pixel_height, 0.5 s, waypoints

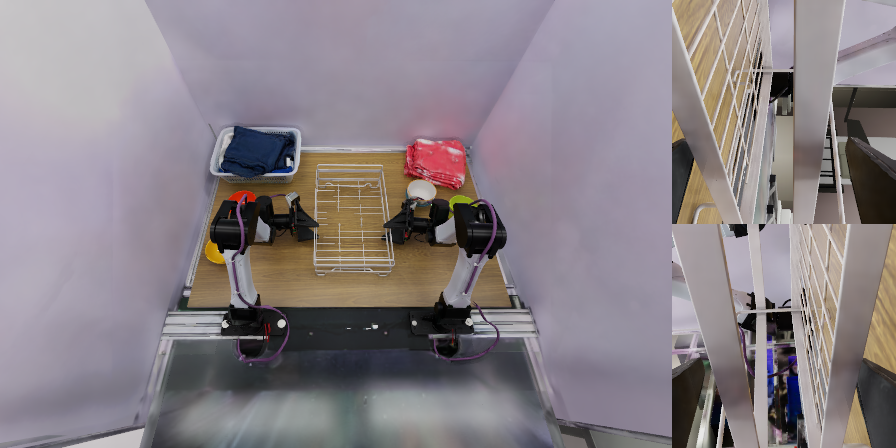R 186 869 470, -99 7 16, 6 100 -2, 85. L -64 868 472, 100 5 8, 5 -100 -1, 85. Camera 952, 1 87 49, 100 -1 0

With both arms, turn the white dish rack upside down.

R382230077498495501501 L320231075496507500501
